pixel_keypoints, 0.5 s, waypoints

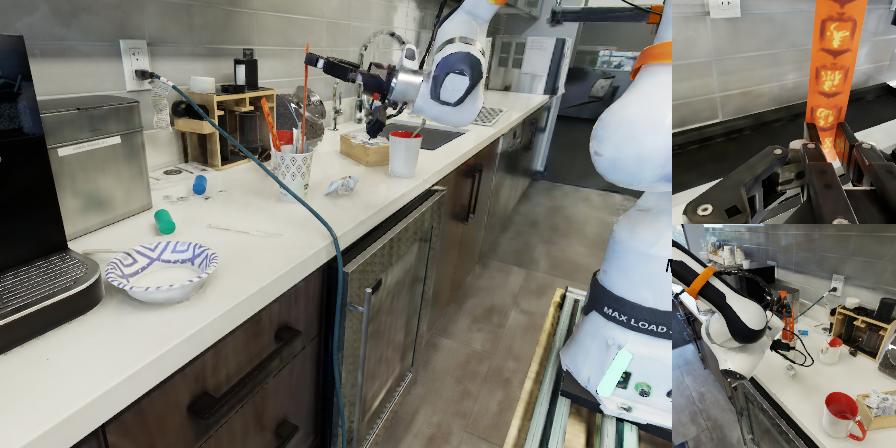R -47 -328 870, -96 -28 -7, -6 42 -90, 17. Camera 343, 5 -92 -39

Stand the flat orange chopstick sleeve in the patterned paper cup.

R531329525476301516475304535
